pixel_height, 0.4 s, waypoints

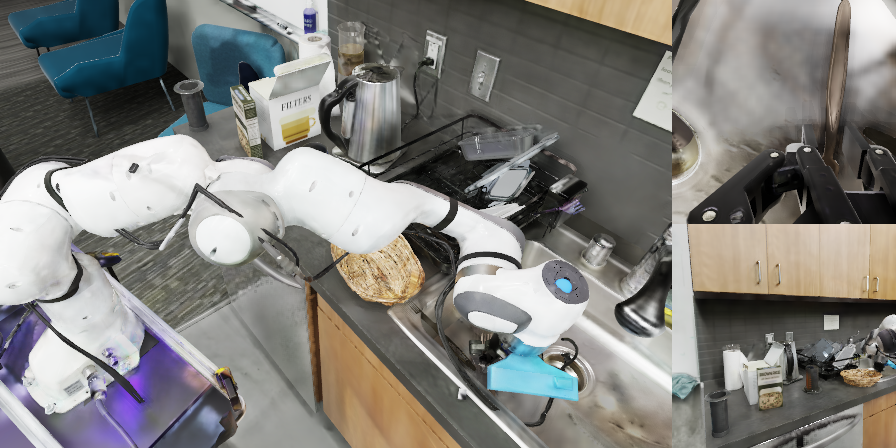R 311 829 433, -1 99 14, -99 -3 14, 28. Camera 851, 0 70 71, 100 0 0

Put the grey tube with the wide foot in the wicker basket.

R497366024502500497502
